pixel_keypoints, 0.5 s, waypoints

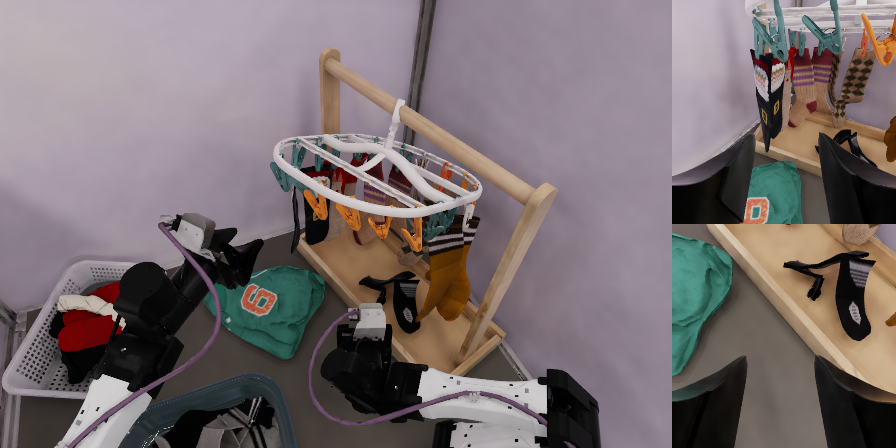R 56 235 911, 0 -51 86, 100 -2 -1, 52. L -158 24 735, 48 -73 49, 87 36 -34, 50. Camera 1013, -1 -67 -74

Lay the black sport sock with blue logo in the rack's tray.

done
